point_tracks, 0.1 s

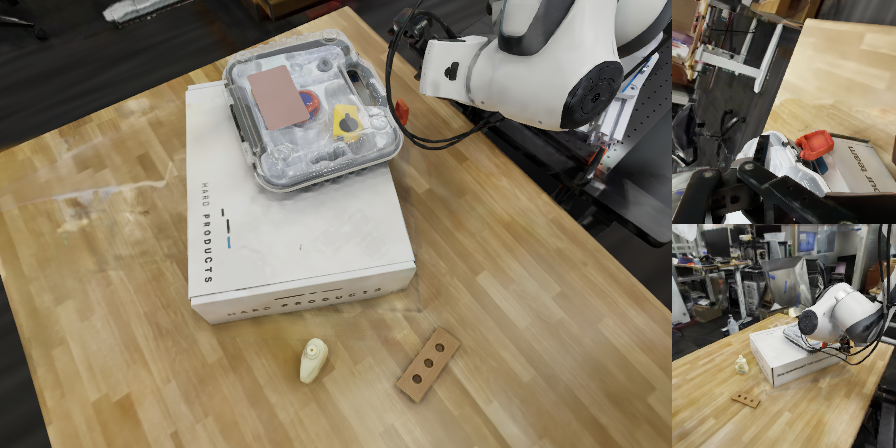R 115 -285 661, -40 -47 79, 57 54 61, 85. Camera 650, 0 -45 -89
0: (450.9, 63.0, 0.566)
1: (389.9, 25.5, 0.629)
2: (419.6, 76.6, 0.693)

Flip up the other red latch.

0: (444.1, 76.4, 0.613)
1: (394.8, 20.3, 0.649)
2: (398.9, 78.8, 0.728)
